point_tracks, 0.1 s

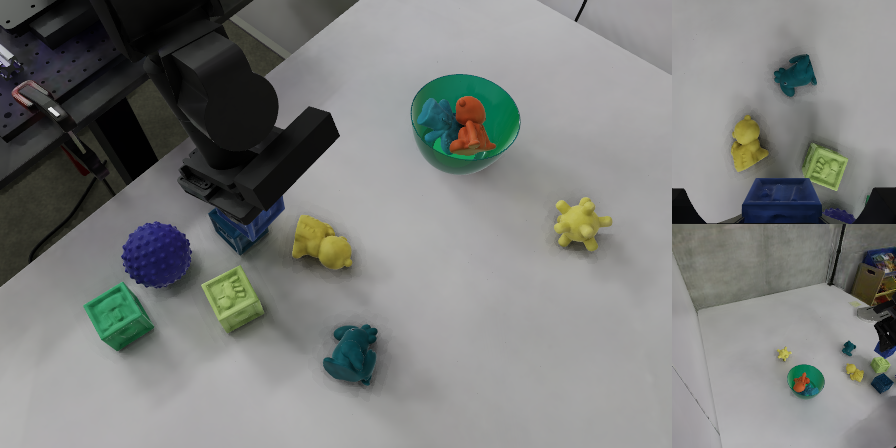R -95 -28 598, 31 63 71, -63 70 -34, 46. Camera 701, 0 -46 -89
0: (191.3, 111.1, 0.513)
1: (267.6, 177.5, 0.609)
2: (225.7, 219.3, 0.586)

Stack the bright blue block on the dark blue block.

0: (173.2, 72.6, 0.543)
1: (245.6, 150.0, 0.634)
2: (200.5, 181.2, 0.616)
